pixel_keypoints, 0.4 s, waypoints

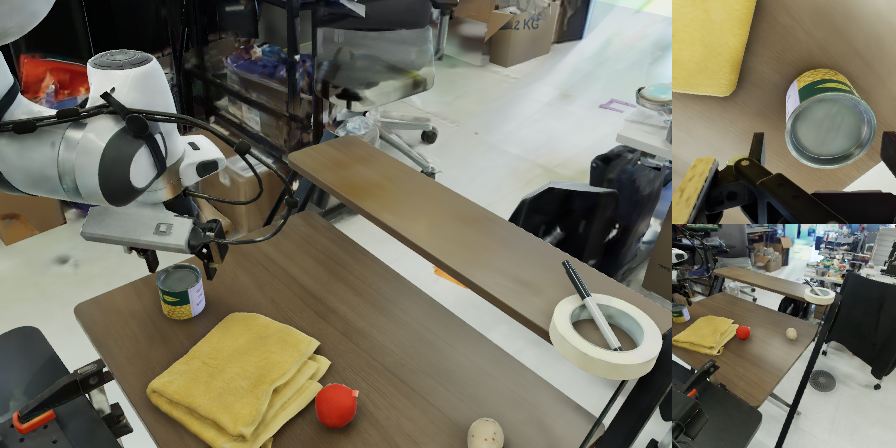R -224 71 918, 3 74 67, -98 -11 16, 84. Camera 638, 0 -83 -56

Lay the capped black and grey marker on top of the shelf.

R426447378478545402400545393
